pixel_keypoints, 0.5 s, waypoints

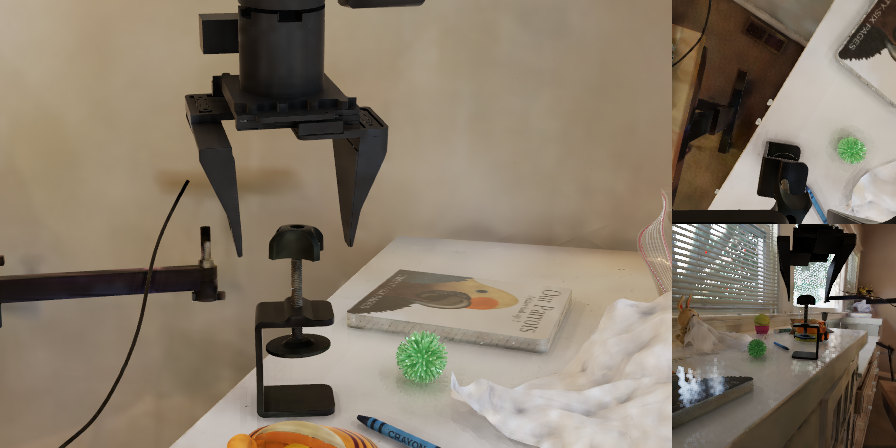R -28 6 571, -2 91 42, 97 -8 23, 73. Camera 253, 0 -98 -21

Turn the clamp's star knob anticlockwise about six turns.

R426251509402497566505526445
